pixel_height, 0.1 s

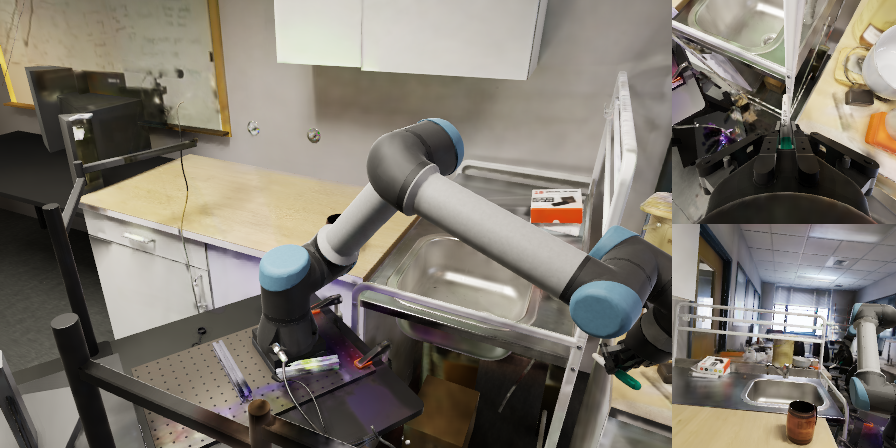R 523 632 699, -2 89 46, 100 1 0, 14. Camera 748, 0 44 90, 100 0 0

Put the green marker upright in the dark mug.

R588351180462505501486
